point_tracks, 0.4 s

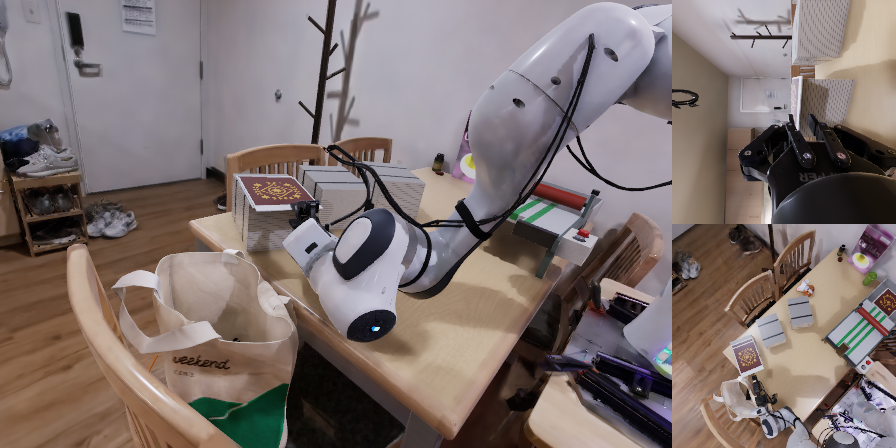R -84 -19 743, -39 -46 80, -15 89 43, 31. Camera 439, 15 -89 -42
0: (315.3, 243.4, 0.647)
1: (297.0, 203.7, 0.732)
2: (294.6, 225.6, 0.754)

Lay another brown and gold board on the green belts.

0: (314.9, 243.8, 0.647)
1: (296.9, 204.5, 0.733)
2: (294.5, 226.2, 0.755)
